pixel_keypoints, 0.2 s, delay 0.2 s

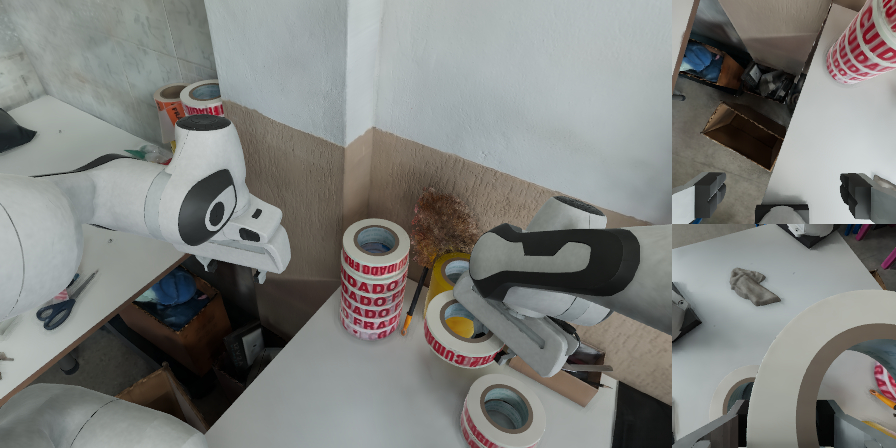R 262 209 738, -26 83 49, -55 -55 63, 35. L -175 81 751, -1 76 65, 96 19 -20, 78. Camera 873, 0 -75 -66

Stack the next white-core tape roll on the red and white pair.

R736689511713770522701760487
